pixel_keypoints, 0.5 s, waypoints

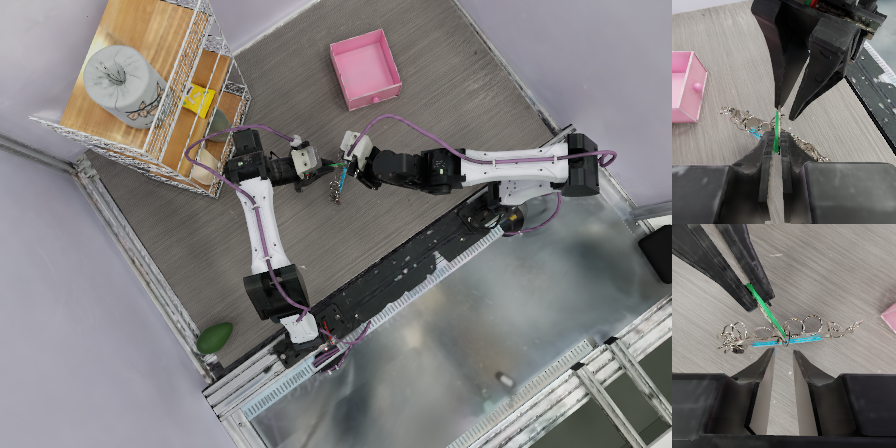R 39 -132 1024, -76 -24 61, 37 -92 10, 20. L -16 -131 990, 94 -23 27, 27 96 -13, 4. Camera 1181, 0 -11 -99

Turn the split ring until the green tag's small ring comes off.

R556428500509428500518401500 L442429500493419500492409500
